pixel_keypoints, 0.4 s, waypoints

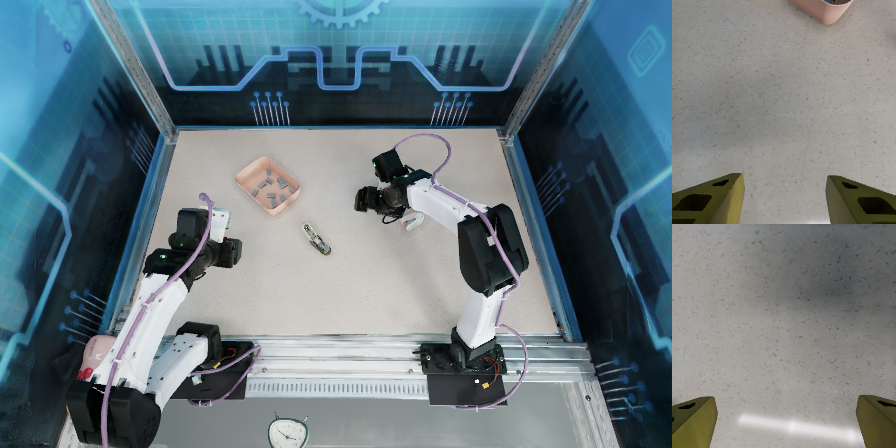R 104 -43 1029, -26 17 95, 96 15 24, 70. L -271 56 904, 8 -8 99, 99 11 -7, 42. Camera 944, 0 -50 -86

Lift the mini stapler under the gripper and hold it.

R578440509548457517578486488 L369546500403536500377532500
